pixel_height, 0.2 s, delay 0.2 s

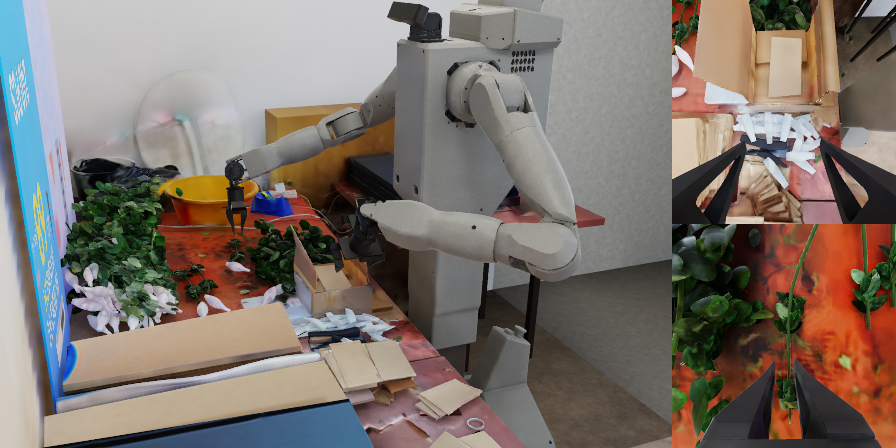R -340 862 2279, 6 94 -34, -98 0 -19, 23. L 45 744 1716, -19 83 53, 94 0 33, 88. Camera 949, 0 34 94, 100 0 0

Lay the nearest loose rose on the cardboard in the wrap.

R237237071500500499501 L353266205500500500501
